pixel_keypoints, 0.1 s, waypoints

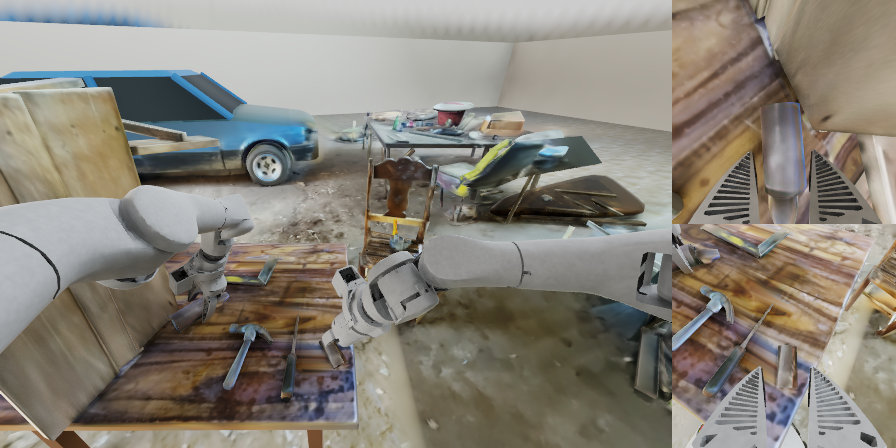R 7 266 651, -25 54 80, 87 -24 44, 61. L -410 252 812, -42 74 52, -69 -63 35, 73. Base. Camera 667, 0 -87 -50

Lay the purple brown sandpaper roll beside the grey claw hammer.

R518646501487677498518653503 L370589504359617495368636512 B500500500
